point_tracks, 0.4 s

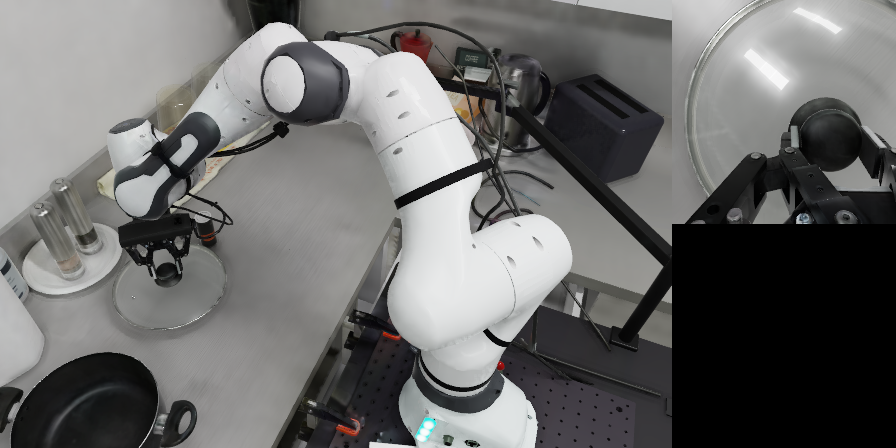R -368 102 1155, 4 83 55, -96 19 -23, 46. Camera 984, 0 -71 -71
0: (154.4, 225.0, 1.088)
1: (182.4, 267.7, 1.162)
2: (151.1, 274.2, 1.147)

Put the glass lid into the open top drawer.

0: (166.5, 215.9, 0.973)
1: (186.4, 258.6, 1.059)
2: (173.6, 263.8, 1.049)
